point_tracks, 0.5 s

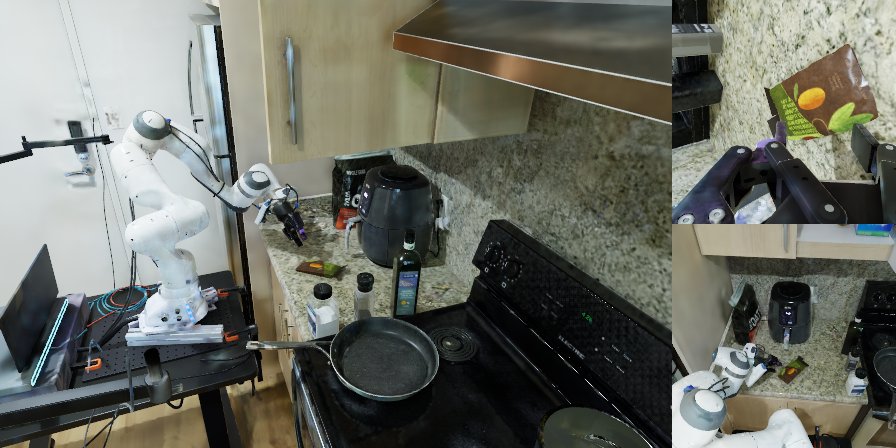R -128 64 1634, 52 82 -23, -37 46 81, 55. Camera 920, 0 -88 -47
0: (286.2, 215.0, 1.662)
1: (305.1, 236.7, 1.604)
2: (299.0, 245.3, 1.665)

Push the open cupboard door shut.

0: (281.5, 190.8, 1.608)
1: (302.6, 210.5, 1.539)
2: (292.5, 224.4, 1.624)
